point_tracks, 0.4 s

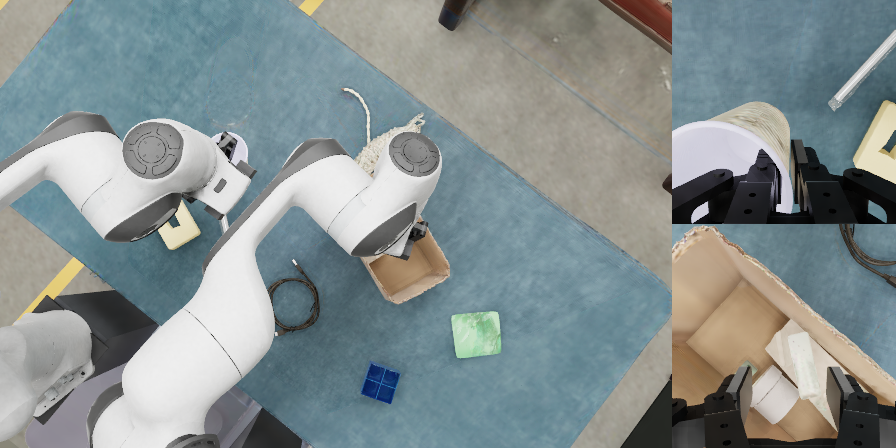R 81 17 1110, -6 33 94, -95 -29 4, 44. L -199 -90 1057, 5 -1 100, -60 80 4, 7. Camera 1307, 0 -7 -100
0: (391.3, 209.9, 0.997)
1: (398.7, 238.7, 1.109)
2: (364.4, 228.2, 1.111)
10: (199.8, 165.0, 0.937)
11: (214.0, 177.4, 1.057)
12: (223.3, 164.6, 1.056)

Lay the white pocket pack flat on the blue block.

0: (391.5, 201.8, 0.999)
1: (398.1, 231.5, 1.111)
2: (363.7, 220.8, 1.113)
10: (199.6, 164.9, 0.937)
11: (213.9, 177.4, 1.057)
12: (223.3, 164.6, 1.056)
